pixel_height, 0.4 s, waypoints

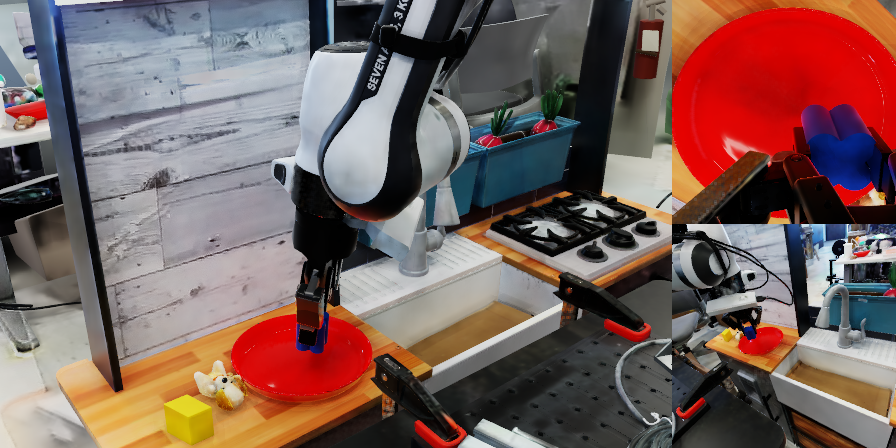R -29 467 725, -13 99 4, -20 1 -98, 35. Camera 543, 0 41 91, 100 0 0

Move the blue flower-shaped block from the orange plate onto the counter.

R318324086498503499465
